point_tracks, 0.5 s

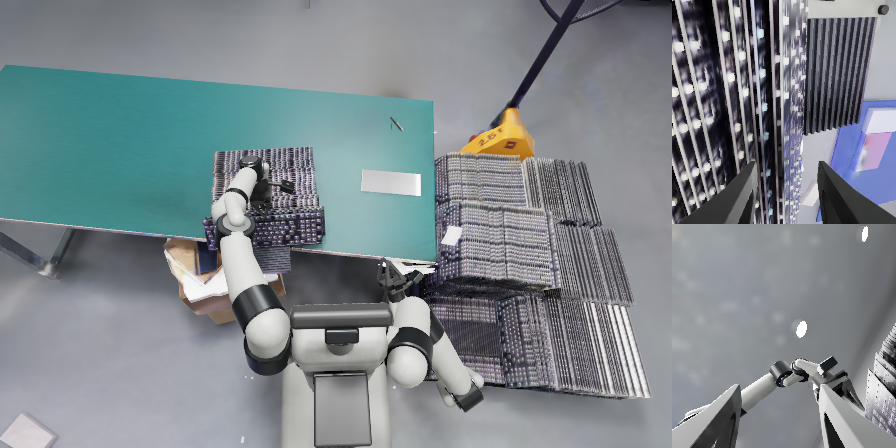R 165 127 1294, -31 -92 -23, -28 -14 95, 44. L -243 -46 1328, 3 77 64, 7 64 -76, 34. Camera 1299, 1 -49 -87
0: (396.0, 294.7, 1.322)
1: (390.1, 265.0, 1.264)
2: (382.2, 260.4, 1.325)
10: (258.8, 180.7, 1.251)
11: (263.7, 215.3, 1.308)
12: (264.8, 205.5, 1.349)

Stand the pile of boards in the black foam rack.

0: (396.0, 294.6, 1.322)
1: (390.2, 264.9, 1.263)
2: (382.2, 260.3, 1.325)
10: (255.8, 178.6, 1.214)
11: (261.3, 212.4, 1.281)
12: (262.1, 201.4, 1.318)
